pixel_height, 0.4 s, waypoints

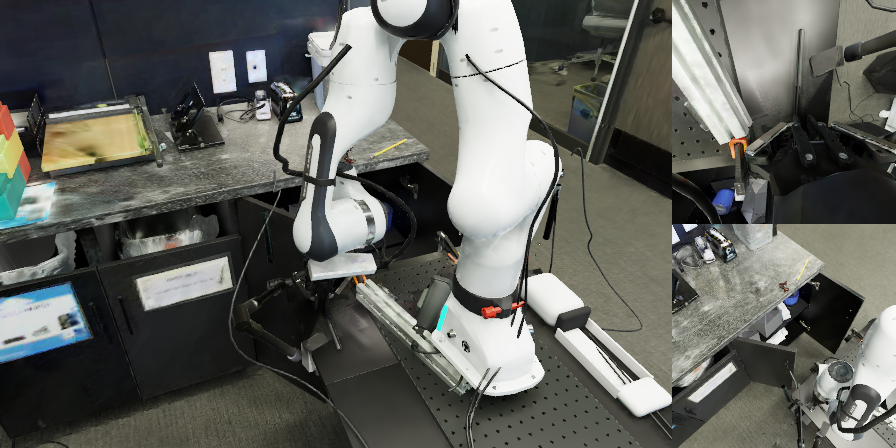R -35 797 840, -9 99 -5, -95 -10 -31, 21. Camera 1097, 0 57 82, 100 0 0

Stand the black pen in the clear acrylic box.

R325298309499506500499
